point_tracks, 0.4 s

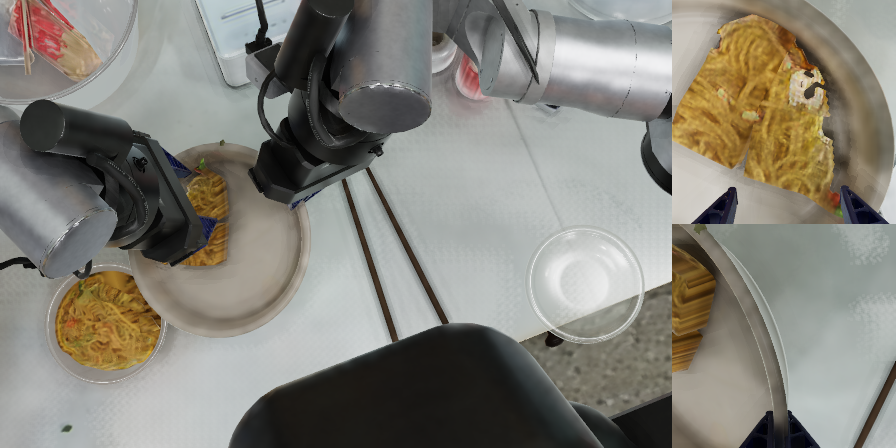R -40 -24 955, -32 34 88, 80 -41 44, 7. L -138 -25 958, 25 3 97, -49 -86 15, 54. Camera 1063, 0 -18 -98
0: (334.0, 149.5, 0.849)
1: (283.7, 204.8, 0.949)
2: (306.3, 193.9, 0.961)
10: (140.7, 191.5, 0.842)
11: (177.9, 166.6, 0.963)
12: (212.9, 230.9, 0.952)

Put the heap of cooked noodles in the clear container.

0: (334.1, 149.5, 0.849)
1: (286.6, 203.4, 0.951)
2: (303.3, 195.3, 0.960)
10: (148.3, 192.7, 0.858)
11: (184.1, 169.7, 0.980)
12: (218.6, 231.0, 0.968)
